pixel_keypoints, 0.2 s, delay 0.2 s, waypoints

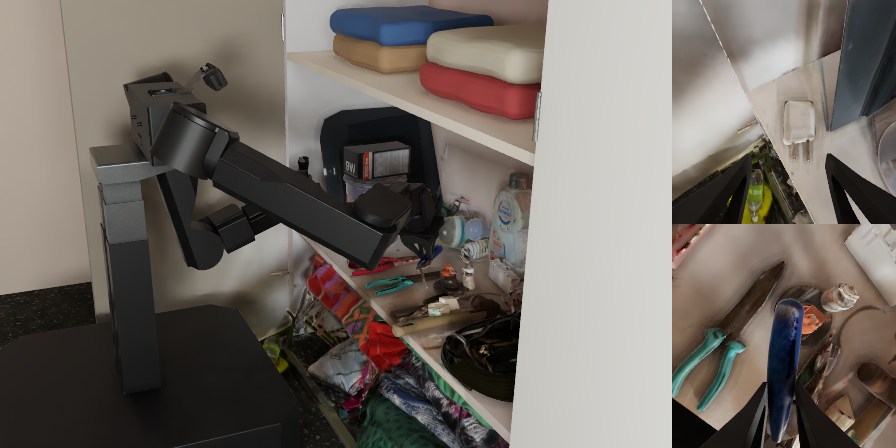R 208 69 1843, 26 76 59, 89 6 -46, 21. L -85 -50 2216, 11 35 93, 99 3 -13, 58. Camera 802, 0 -94 -34

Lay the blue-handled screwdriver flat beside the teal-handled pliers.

R570480506576538505584536513 L463448500485475500455472501
